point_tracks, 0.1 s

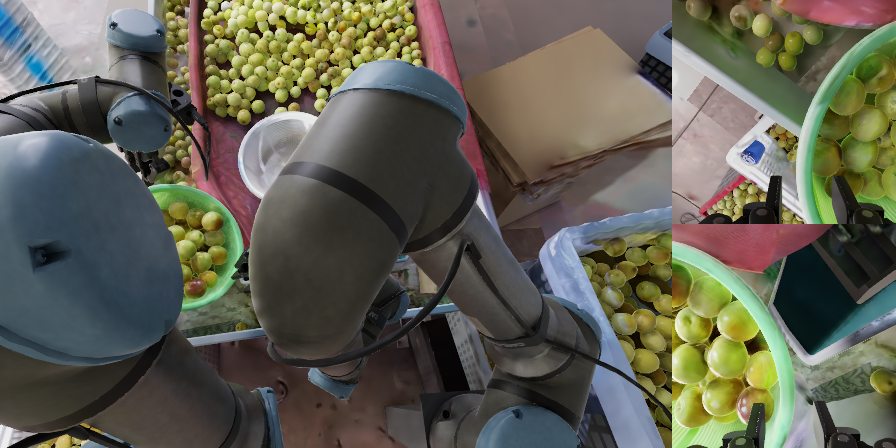R -187 117 816, -72 22 66, 55 76 35, 35. L -379 -95 783, -33 54 77, 72 67 -17, 36. Camera 915, 0 -40 -92
0: (281.1, 272.9, 0.737)
1: (235.2, 271.7, 0.806)
2: (252.3, 290.9, 0.825)
10: (138.6, 130.5, 0.691)
11: (150.8, 184.4, 0.779)
12: (132.5, 165.8, 0.788)

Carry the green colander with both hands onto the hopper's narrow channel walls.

0: (278.9, 273.3, 0.741)
1: (233.0, 272.4, 0.809)
2: (250.0, 291.3, 0.828)
10: (138.6, 133.7, 0.695)
11: (150.5, 186.9, 0.783)
12: (132.4, 168.4, 0.792)
